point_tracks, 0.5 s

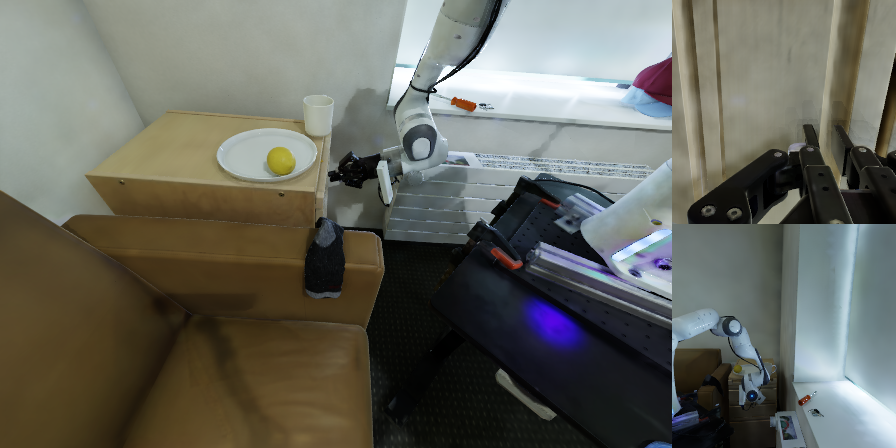R -10 -155 822, -95 18 24, -30 -66 -69, 18. Camera 423, 6 -69 -72
0: (369.3, 167.8, 0.793)
1: (334.7, 180.9, 0.836)
2: (331.1, 171.6, 0.809)

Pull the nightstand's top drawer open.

0: (366.2, 168.8, 0.793)
1: (332.2, 182.6, 0.837)
2: (328.2, 173.3, 0.812)
